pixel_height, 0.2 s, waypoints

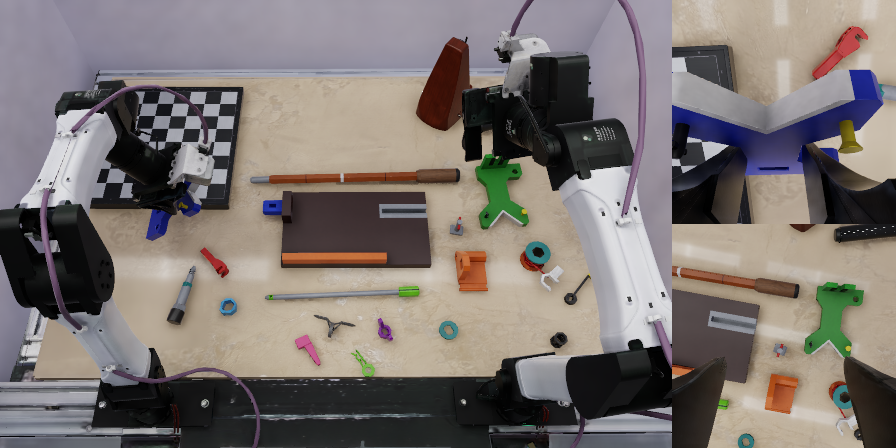R 237 661 510, -13 65 75, 98 -1 18, 87. L -293 822 500, 48 88 2, -5 5 -100, 40. Camera 957, -1 88 48, 100 1 0

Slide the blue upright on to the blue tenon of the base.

R496135296 L202190135495499465489
